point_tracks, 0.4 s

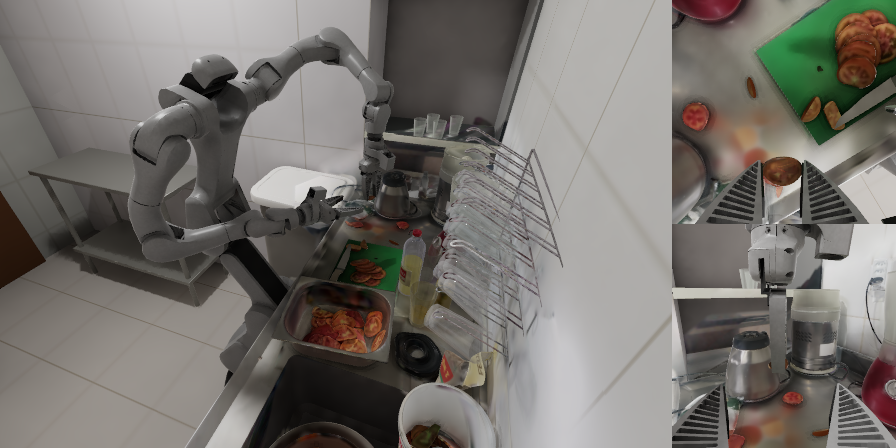R 57 -78 1267, 76 -21 62, 64 43 -63, 105. L 141 -117 1330, 0 82 57, -79 35 -51, 39. Camera 878, 0 -83 -56
0: (326.8, 209.5, 1.193)
1: (340.2, 197.7, 1.307)
2: (361.9, 210.5, 1.227)
10: (372.7, 168.2, 1.262)
11: (365.4, 197.5, 1.315)
12: (375.9, 193.2, 1.345)

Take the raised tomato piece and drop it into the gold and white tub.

0: (333.4, 207.6, 1.215)
1: (351.1, 199.0, 1.310)
2: (362.2, 205.2, 1.269)
10: (372.6, 168.3, 1.262)
11: (365.4, 197.5, 1.315)
12: (375.8, 193.2, 1.345)
